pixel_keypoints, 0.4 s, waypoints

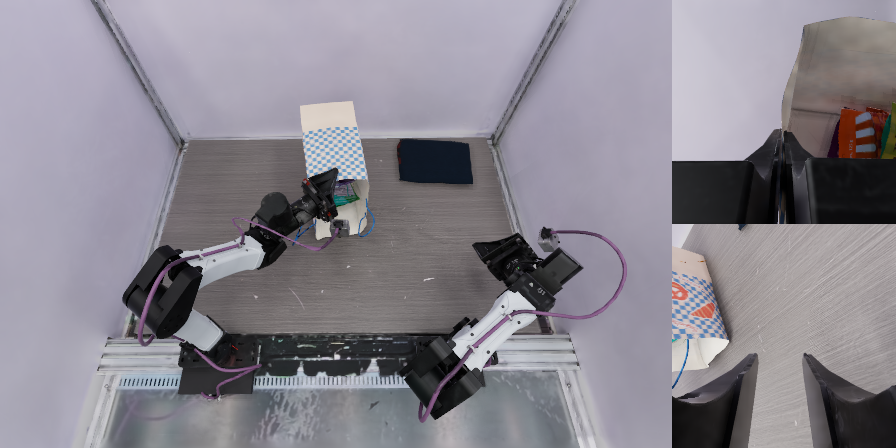R 368 65 875, -8 -53 84, 68 59 43, 35. L -3 -121 855, 81 -56 20, 12 48 87, 3. Camera 972, -2 -50 -87

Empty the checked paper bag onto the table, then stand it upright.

R669586500639528499652550502 L459462499502428492501422500
